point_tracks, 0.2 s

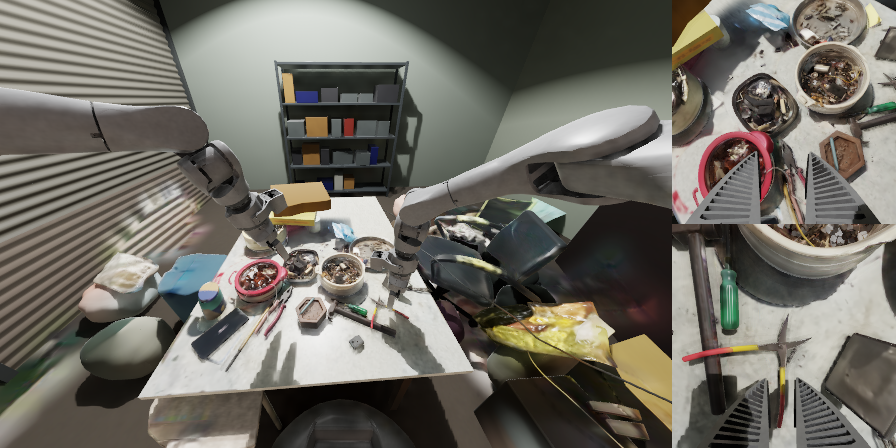R 201 286 704, 0 84 54, 47 -48 74, 28. L -184 90 626, 13 59 80, 77 45 -45, 54. Base. Camera 665, 0 -84 -54
0: (396.9, 280.0, 0.639)
1: (389.5, 307.8, 0.686)
2: (393.0, 297.5, 0.722)
10: (263.2, 231.1, 0.530)
11: (286.5, 257.8, 0.609)
12: (271.9, 246.0, 0.642)
base: (0.000, 0.000, 0.000)

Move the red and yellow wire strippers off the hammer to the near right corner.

0: (396.6, 281.6, 0.643)
1: (389.3, 309.1, 0.690)
2: (392.7, 298.8, 0.725)
10: (263.2, 231.0, 0.530)
11: (286.6, 257.8, 0.609)
12: (271.9, 245.9, 0.643)
